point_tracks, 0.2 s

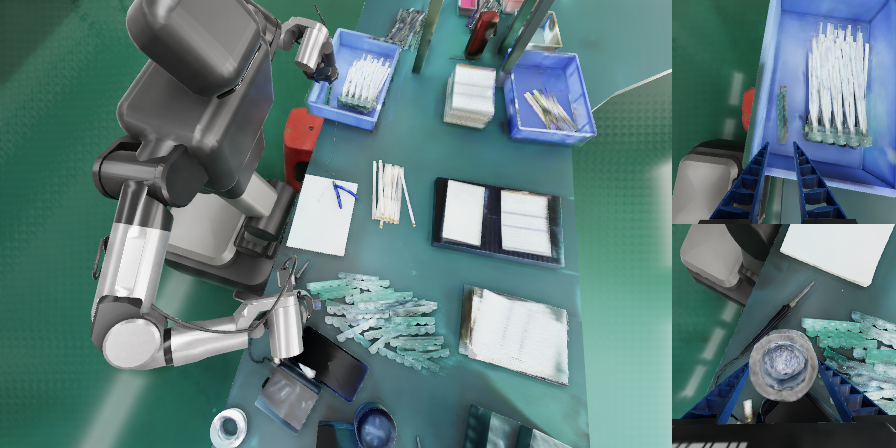R -121 240 926, -6 12 99, 98 -20 9, 90. L -45 -535 1195, 9 -10 99, 99 16 -7, 32. Camera 1038, 0 -38 -93
0: (291.8, 312.5, 0.807)
1: (276.2, 310.0, 0.922)
2: (313.3, 301.9, 0.931)
10: (319.8, 70.3, 1.076)
11: (331.0, 83.4, 1.193)
12: (317.4, 81.6, 1.197)

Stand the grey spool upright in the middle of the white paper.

0: (301.0, 297.1, 0.833)
1: (291.5, 292.7, 0.950)
2: (313.9, 288.1, 0.955)
10: (319.8, 70.3, 1.076)
11: (331.1, 83.4, 1.193)
12: (317.3, 81.7, 1.197)
